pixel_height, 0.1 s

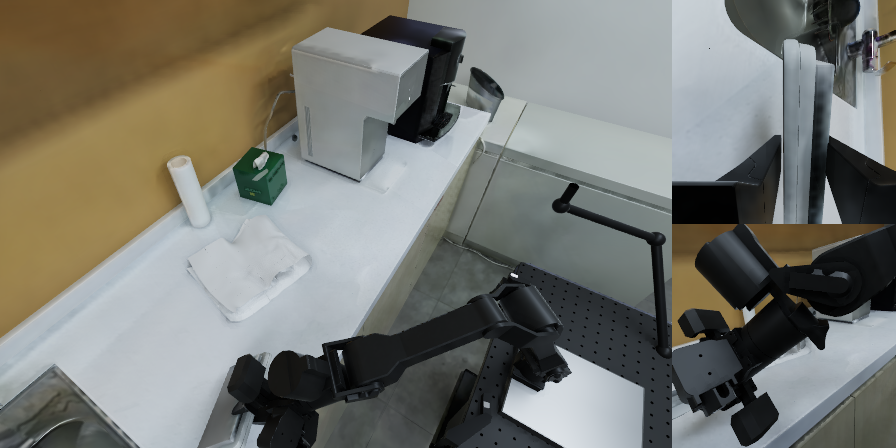R -154 647 155, -82 56 -11, -57 -77 28, 19. Camera 760, 0 74 67, 100 0 0

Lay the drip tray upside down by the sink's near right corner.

R242417101513494498481
